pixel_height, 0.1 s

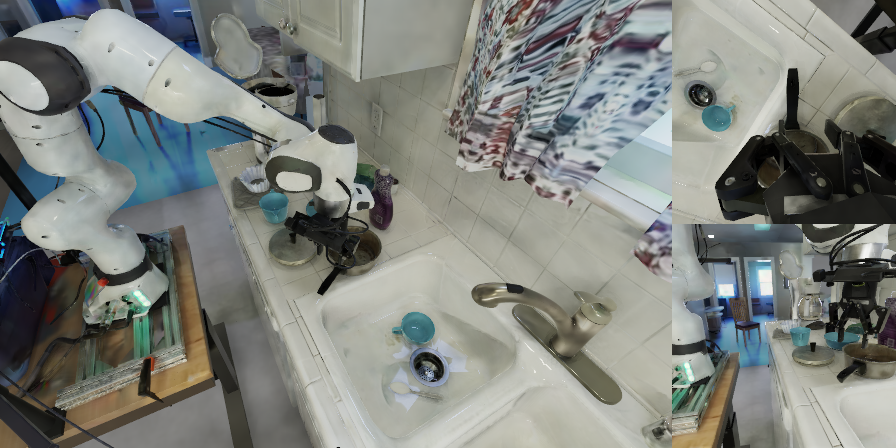R -10 623 547, -4 100 0, -87 -3 50, 55. Camera 739, 0 68 73, 100 0 0

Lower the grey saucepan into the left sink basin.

R334258108500500497499
